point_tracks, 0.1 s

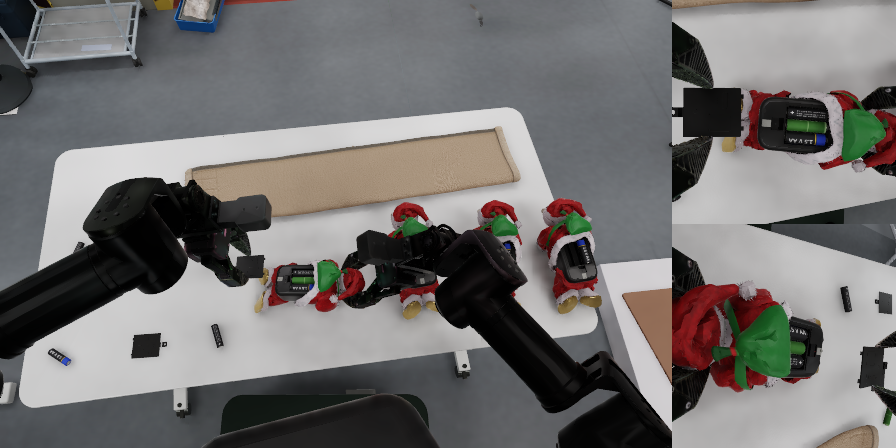R 18 127 888, -65 36 67, -8 -91 41, 47. L -175 81 838, 26 44 86, 2 89 -46, 46. Camera 922, 1 -41 -91
0: (387.1, 269.3, 0.808)
1: (346.1, 302.2, 0.875)
2: (343.2, 270.5, 0.902)
10: (214.7, 240.4, 0.735)
11: (244.2, 282.1, 0.823)
12: (246.9, 250.1, 0.854)

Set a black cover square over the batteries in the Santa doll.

0: (387.1, 269.3, 0.807)
1: (345.1, 291.5, 0.884)
2: (344.1, 281.0, 0.893)
10: (218.5, 241.4, 0.733)
11: (247.8, 281.3, 0.822)
12: (251.0, 254.3, 0.848)
